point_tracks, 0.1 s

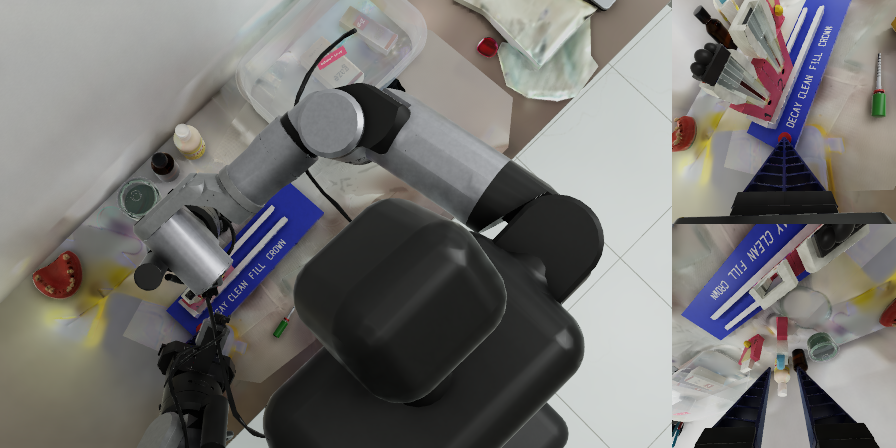R -226 -24 1339, -8 -11 99, -97 24 -5, 39. L -225 182 1402, -3 -52 85, 91 34 24, 0. Camera 1439, 0 -19 -98
0: (187.1, 216.7, 1.220)
1: (212.5, 204.9, 1.341)
2: (176.8, 213.6, 1.338)
10: (194.2, 381.2, 1.300)
11: (207.7, 334.2, 1.404)
12: (196.4, 330.5, 1.399)

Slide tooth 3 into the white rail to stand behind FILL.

0: (188.6, 215.1, 1.236)
1: (214.2, 203.5, 1.356)
2: (178.0, 212.0, 1.353)
10: (194.2, 381.2, 1.300)
11: (207.6, 334.2, 1.404)
12: (196.3, 330.5, 1.399)
